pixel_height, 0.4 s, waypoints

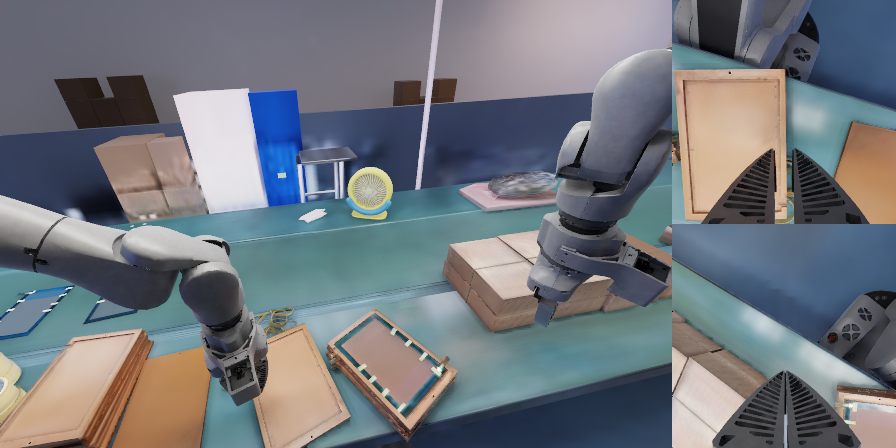R 369 427 350, 18 97 14, -74 22 -64, 0. L -197 561 313, -5 99 9, -89 0 -46, 22. Base. Camera 632, -2 50 87, 100 4 0

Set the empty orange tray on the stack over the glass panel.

R543320205500500500500 L253393052500500500501 B500500500
